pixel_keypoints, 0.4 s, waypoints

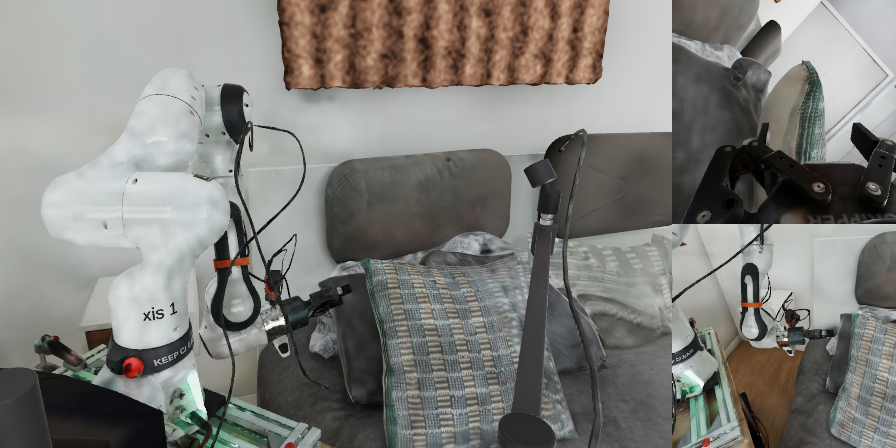R 26 169 1162, 89 -28 35, 21 -44 -87, 88. Camera 830, 0 -94 -33

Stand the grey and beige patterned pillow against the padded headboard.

R506606534543593530555572538
